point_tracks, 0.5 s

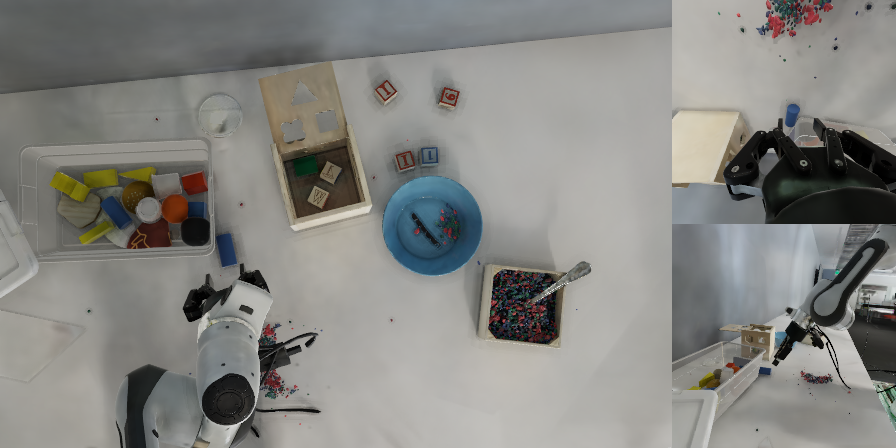R -189 89 1228, -14 -41 90, -96 29 -2, 57. Camera 1301, 0 -7 -100
0: (227.1, 312.1, 1.120)
1: (248.0, 268.9, 1.228)
2: (205.4, 282.1, 1.227)

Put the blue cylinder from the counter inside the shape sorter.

0: (226.2, 311.3, 1.120)
1: (247.4, 268.4, 1.229)
2: (205.1, 281.2, 1.228)
